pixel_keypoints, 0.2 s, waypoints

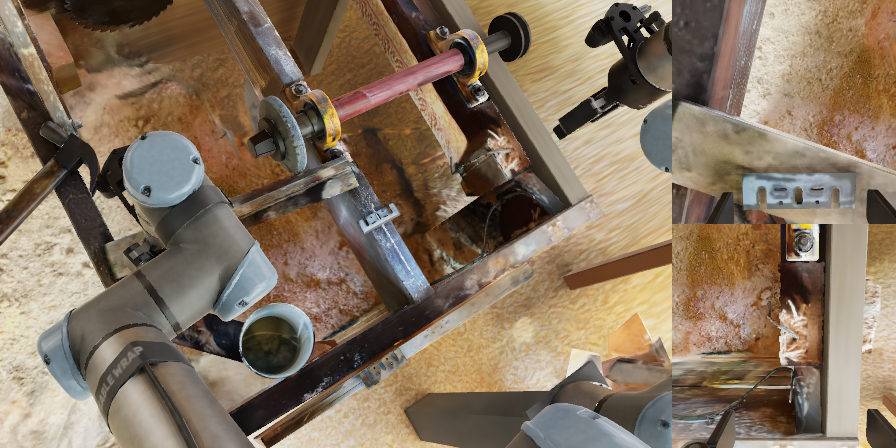R 377 -158 892, -25 29 92, 83 -43 36, 87. L -237 28 840, -22 27 94, 68 -64 34, 88. Camera 857, 25 -28 -93

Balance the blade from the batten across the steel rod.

R794292500 L337496500363501496318558505
